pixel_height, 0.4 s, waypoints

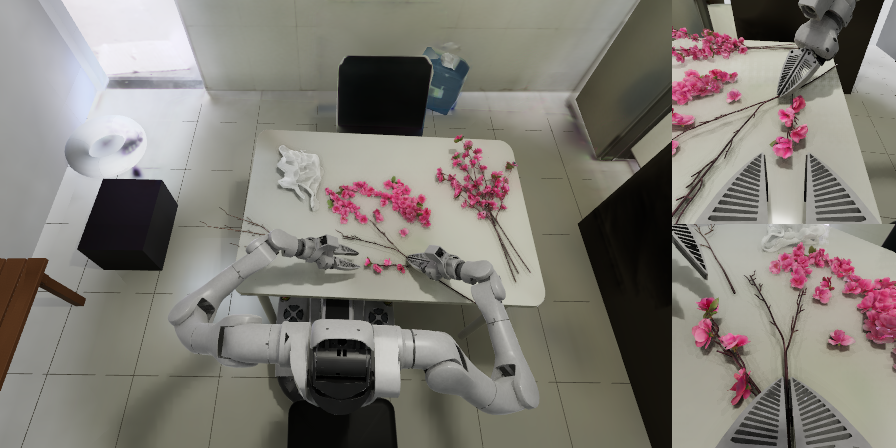R 317 1342 601, -51 72 48, 61 -10 79, 4. L 104 1300 575, 81 58 8, 10 -1 -99, 45. Camera 1367, 2 87 49, 100 -2 0

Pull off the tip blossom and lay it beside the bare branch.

R410259025500500500496 L366262034501500500501
